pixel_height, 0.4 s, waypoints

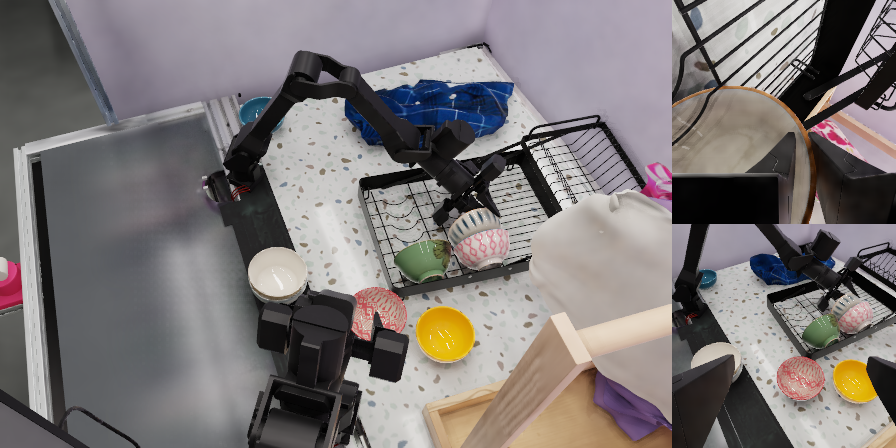R 11 708 335, 23 51 83, 97 -1 -26, 83. L 328 969 680, 74 43 -51, 58 -80 18, 6. Camera 1065, 0 83 56, 100 0 0

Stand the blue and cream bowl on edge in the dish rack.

R344312357499500500501 L495217099512504502494
